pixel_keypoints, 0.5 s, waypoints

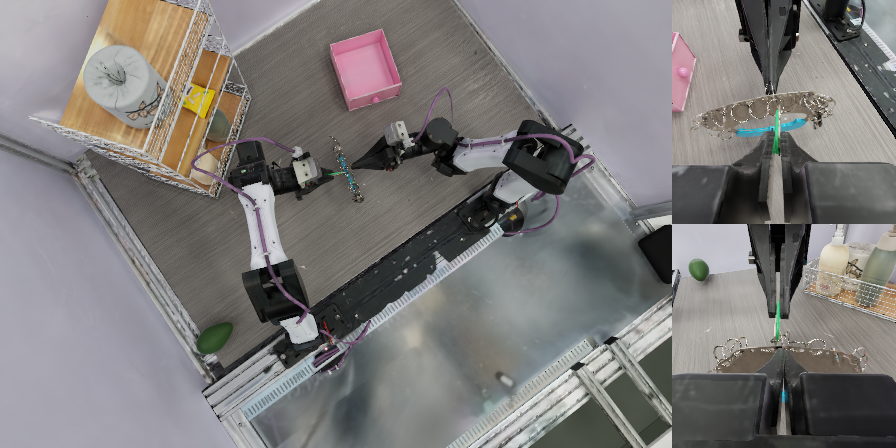R 50 -143 1043, -96 27 -9, -28 -95 12, 2. L -18 -116 1030, 93 -22 28, 27 95 -13, 4. Camera 1181, 0 -11 -99

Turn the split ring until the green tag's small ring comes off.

R567392501521416503519407502 L444441498494431498492421496
